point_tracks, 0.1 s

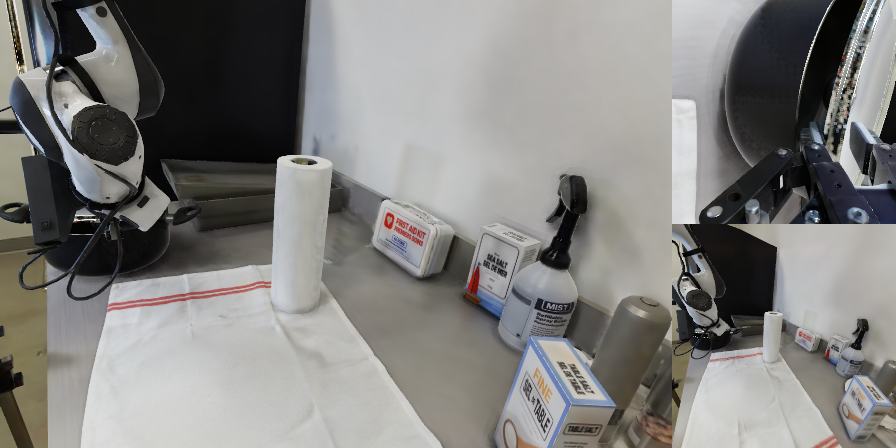R -428 -13 745, -47 29 84, -28 -94 17, 26. Camera 448, 9 -92 -39
0: (108.5, 195.0, 0.645)
1: (111.8, 228.9, 0.741)
2: (107.3, 205.7, 0.749)

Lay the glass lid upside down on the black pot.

0: (106.7, 190.3, 0.634)
1: (110.1, 230.9, 0.727)
2: (104.5, 198.6, 0.740)
